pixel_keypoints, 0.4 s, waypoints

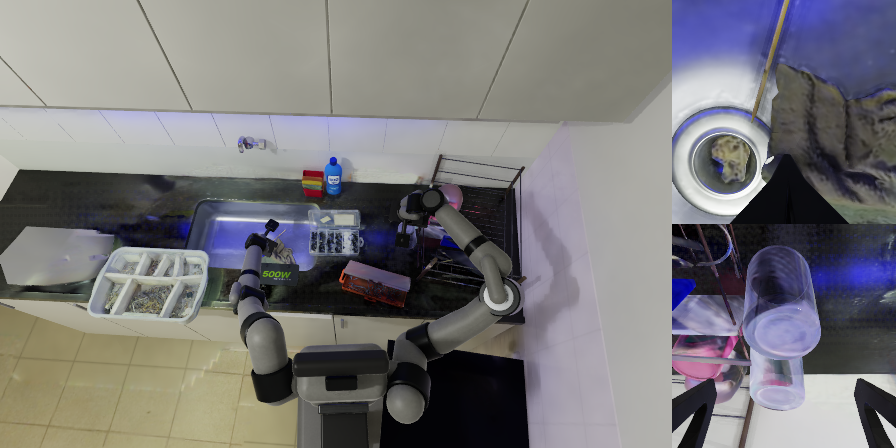R 233 -16 1200, 19 22 96, -97 -13 22, 89. L -279 101 1537, 17 20 96, 88 41 -24, 0. Camera 1282, -2 -47 -88

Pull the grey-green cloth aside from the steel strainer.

R570479500587496500554490500 L424528500436536500432533500
